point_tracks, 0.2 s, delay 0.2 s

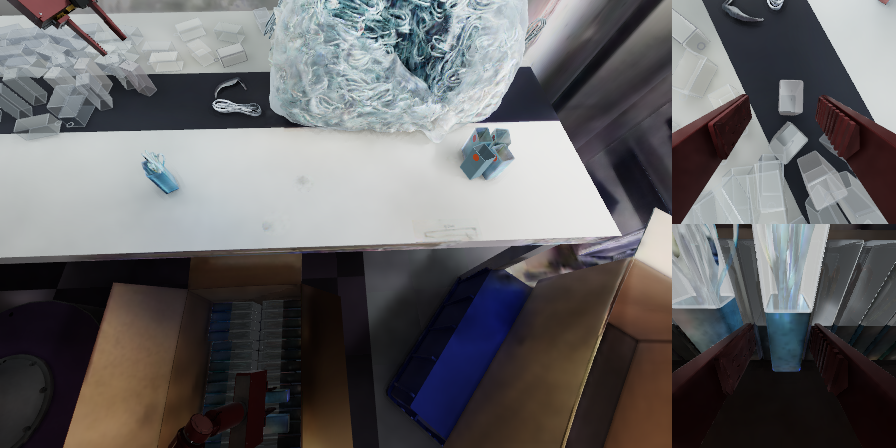R -189 510 778, 25 39 89, -4 -91 41, 44. L -529 -427 625, 45 55 71, -41 83 -38, 55. Camera 1169, 0 -42 -91
0: (248.8, 407.9, 0.672)
1: (270.4, 412.0, 0.765)
2: (271.8, 386.1, 0.791)
10: (47.5, -19.5, 0.540)
11: (97.7, 50.9, 0.610)
12: (121.3, 32.5, 0.639)

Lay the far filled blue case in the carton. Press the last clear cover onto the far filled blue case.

0: (238.3, 412.3, 0.595)
1: (258.5, 416.9, 0.689)
2: (263.4, 387.9, 0.715)
10: (47.5, -19.6, 0.540)
11: (98.0, 50.7, 0.611)
12: (121.2, 32.5, 0.638)
